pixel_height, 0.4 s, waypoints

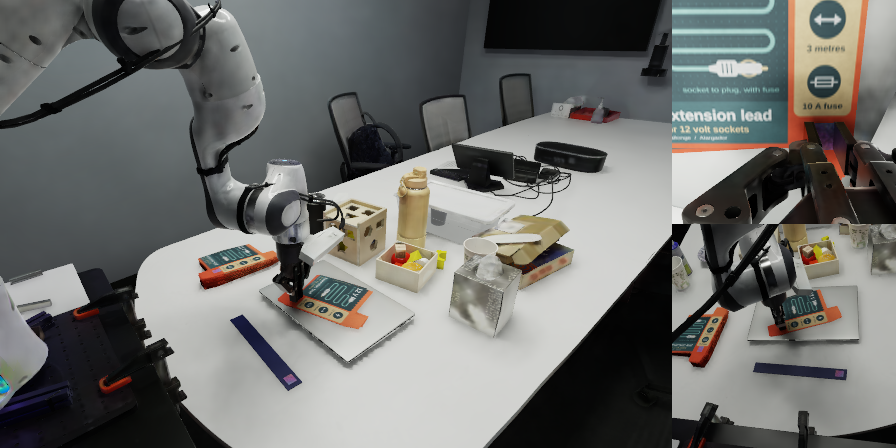R -109 587 803, 1 100 1, -51 2 -86, 18. Camera 629, -1 44 90, 100 2 0

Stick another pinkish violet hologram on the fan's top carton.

R296294046500500500482
